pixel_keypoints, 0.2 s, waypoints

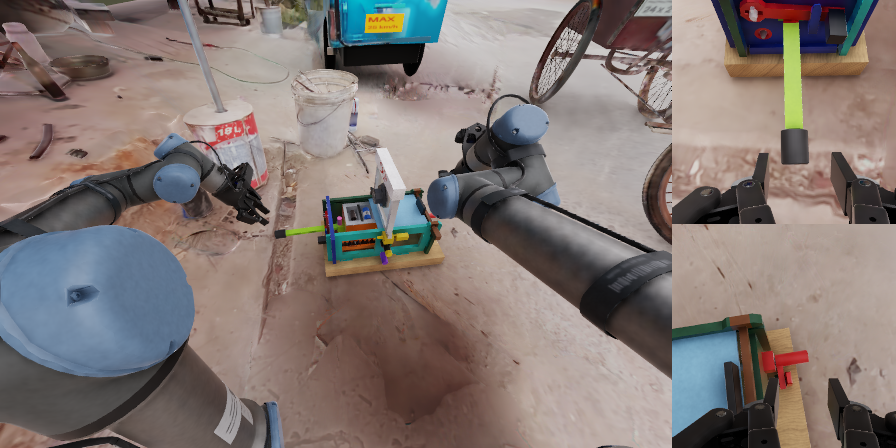R 355 -115 717, 7 20 98, 100 2 -8, 36. L -229 -23 759, 54 51 67, 11 74 -66, 44. Camera 750, -3 -66 -75

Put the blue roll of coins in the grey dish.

R634419500604444501627444499 L396447475427495473429470483
